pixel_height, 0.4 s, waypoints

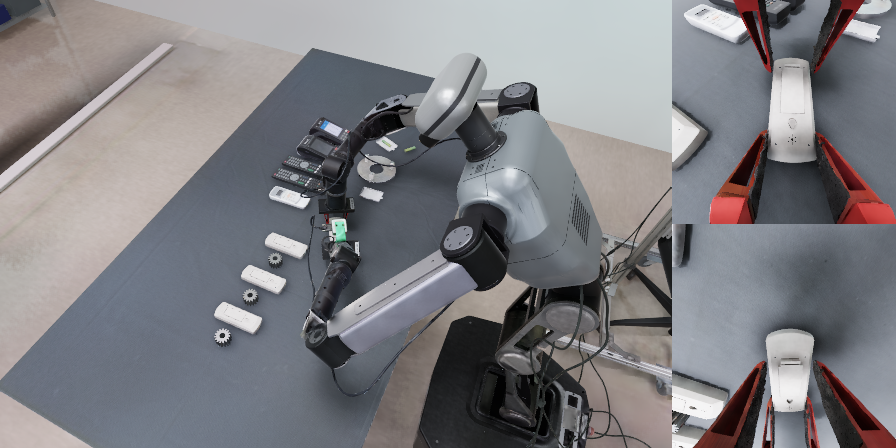R 4 1129 961, 0 100 1, 100 0 9, 44. L 12 1152 881, -7 68 73, 100 1 9, 49. Camera 1167, 0 76 64, 100 0 0

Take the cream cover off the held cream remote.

R336223036499499500501 L339246015500500500457
